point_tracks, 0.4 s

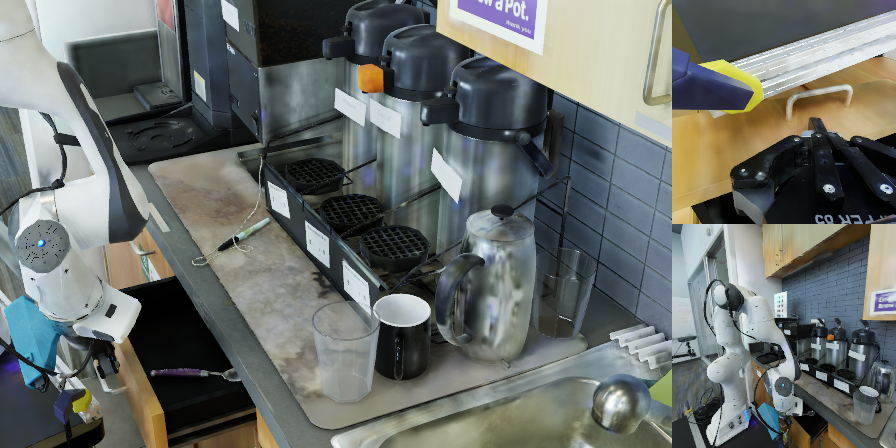R -353 218 1422, 6 56 83, -42 -74 53, 0. Camera 973, -1 -88 -48
0: (89.6, 327.2, 1.323)
1: (113.1, 368.0, 1.417)
2: (109.5, 357.6, 1.427)

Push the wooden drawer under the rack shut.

0: (132.9, 321.4, 1.368)
1: (155.9, 360.1, 1.463)
2: (151.9, 350.2, 1.473)
